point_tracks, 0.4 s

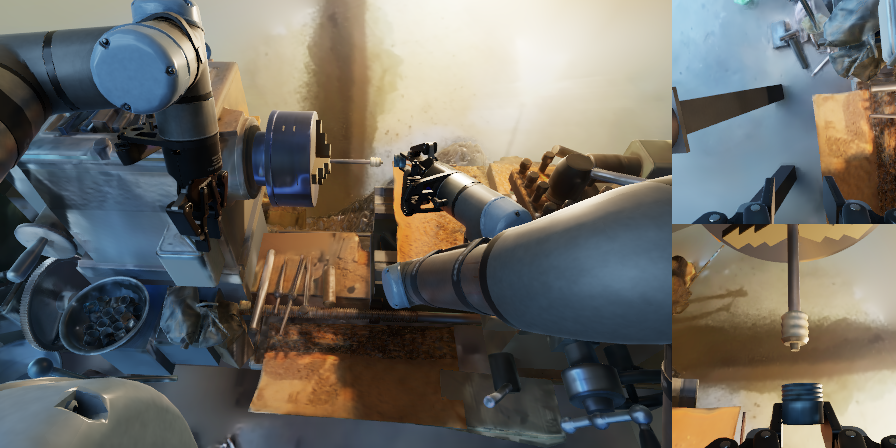R 152 -135 852, -37 -46 81, 0 -87 -49, 29. L -200 22 614, -1 86 51, 20 -50 84, 36. Camera 758, -2 -63 -77
0: (437.7, 182.2, 0.755)
1: (404.8, 172.3, 0.865)
2: (406.8, 150.9, 0.840)
10: (195.1, 166.3, 0.553)
11: (216.8, 228.9, 0.637)
12: (199.7, 247.9, 0.590)

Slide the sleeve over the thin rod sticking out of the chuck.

0: (427.6, 183.6, 0.758)
1: (396.4, 167.5, 0.860)
2: (397.1, 158.8, 0.850)
10: (195.1, 166.2, 0.553)
11: (216.8, 228.6, 0.638)
12: (199.6, 247.7, 0.590)
